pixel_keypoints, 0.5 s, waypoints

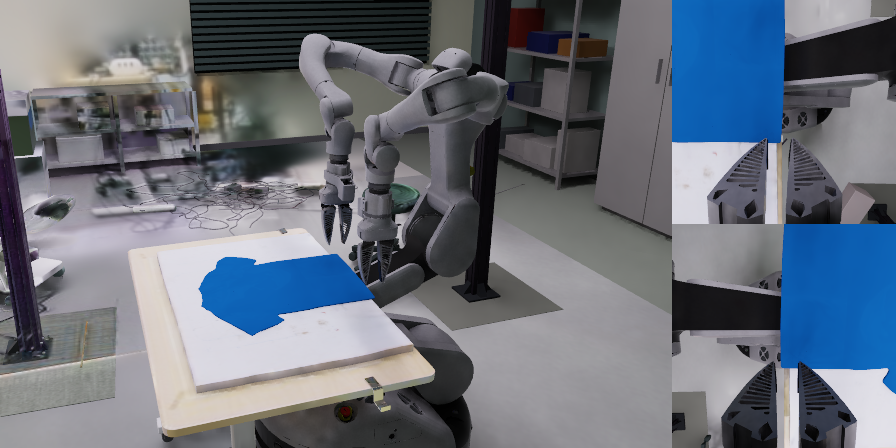R 0 46 2055, -3 95 32, -94 8 -34, 39. L 100 141 1802, -4 94 33, 94 -8 34, 39. Camera 828, 0 -94 -34

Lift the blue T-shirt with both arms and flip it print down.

R469426508480484502459486501 L522494434529556444504559441
